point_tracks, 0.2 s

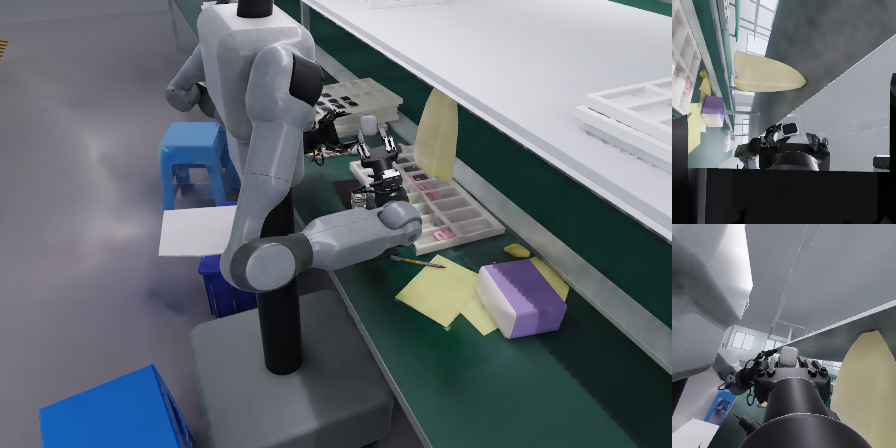R 85 -243 1263, -20 -79 58, 97 -26 -3, 45. L 46 -256 1312, 67 -3 -74, -29 -93 -23, 74. Camera 878, 0 -81 -59
0: (381.1, 162.9, 1.194)
1: (357.1, 132.4, 1.264)
2: (381.6, 125.7, 1.262)
10: (324.0, 135.1, 1.401)
11: (348.3, 110.4, 1.301)
12: (358.4, 144.8, 1.322)

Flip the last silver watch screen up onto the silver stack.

0: (381.7, 159.2, 1.196)
1: (360.9, 127.3, 1.263)
2: (378.0, 122.4, 1.262)
10: (321.5, 134.4, 1.397)
11: (347.3, 108.5, 1.302)
12: (356.6, 143.6, 1.320)
